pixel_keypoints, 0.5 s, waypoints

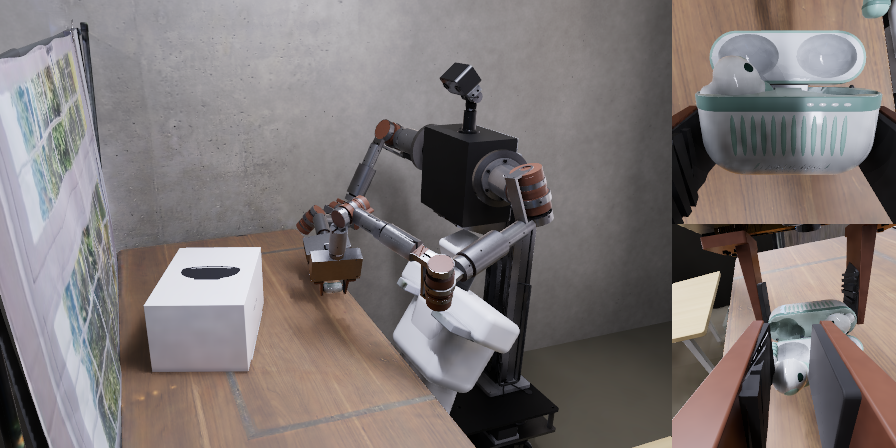R -9 140 1831, 19 64 -75, -98 17 -10, 15. L -9 193 1770, -7 74 67, 98 -6 17, 61. Camera 915, 0 -94 -34

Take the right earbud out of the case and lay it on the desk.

R486547543496587547488587547 L500551502508591502486594502
